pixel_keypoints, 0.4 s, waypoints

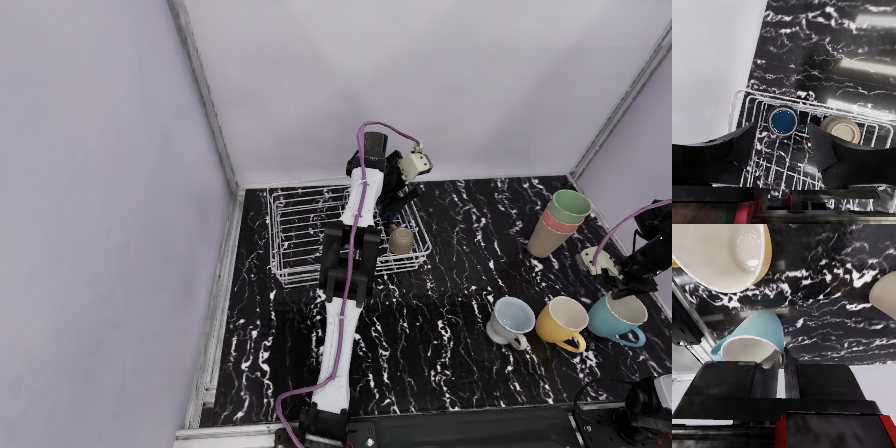R 638 159 816, -23 63 75, 5 -76 65, 6. L 164 -84 980, 64 8 76, 34 86 -38, 83. Camera 836, 0 -64 -77

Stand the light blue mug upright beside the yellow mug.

R816566524773612525769602519 L538454542567485545552445541
